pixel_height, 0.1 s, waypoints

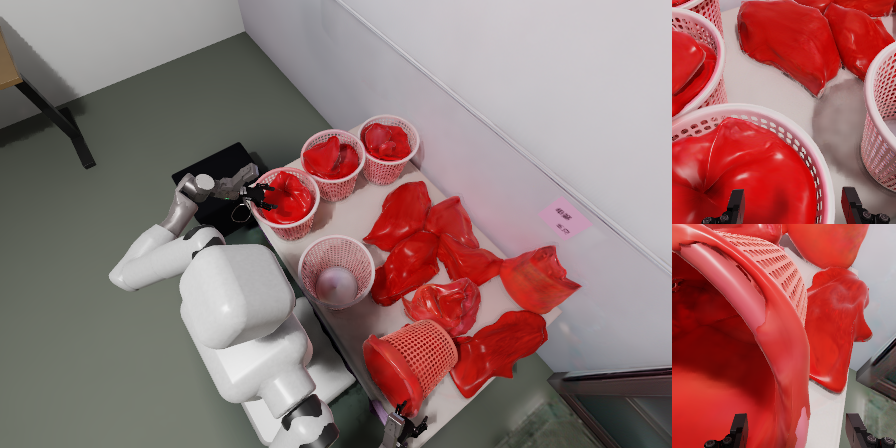R 261 1262 -63, 65 43 63, 76 -34 -55, 70. L -236 1051 643, 78 60 19, 22 3 -98, 70. Camera 1576, 0 89 45, 100 0 0

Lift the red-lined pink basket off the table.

R416411313
